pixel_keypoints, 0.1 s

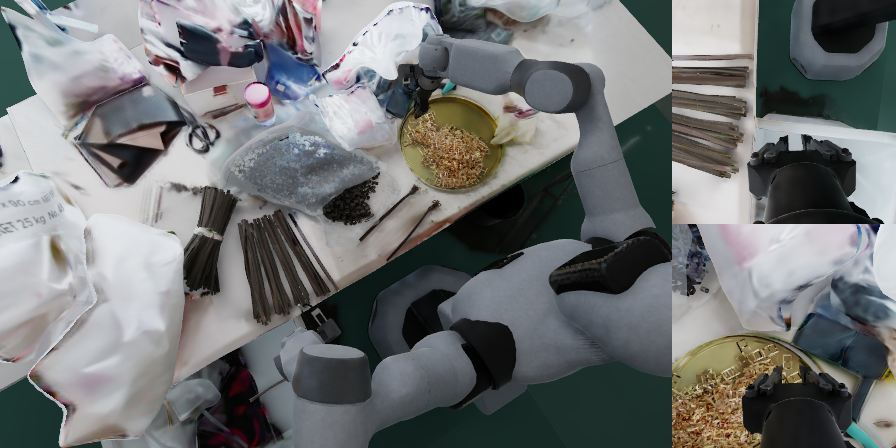R 265 -367 1296, 1 23 97, -3 -97 23, 29. L -73 336 1093, -1 24 97, 59 78 -18, 22. Camera 1218, 0 -23 -97

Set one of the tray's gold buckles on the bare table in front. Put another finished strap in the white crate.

R587306500580344501579328499 L492647514498657512487635513
